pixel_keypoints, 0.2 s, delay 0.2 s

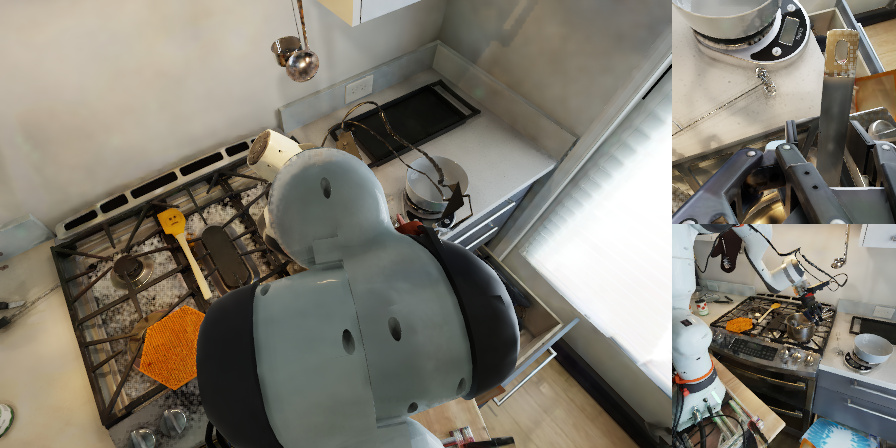R 75 -30 874, 61 29 74, 26 80 -53, 42. Camera 903, 0 -54 -84

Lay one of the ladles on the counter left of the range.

R503460499530472497535499502
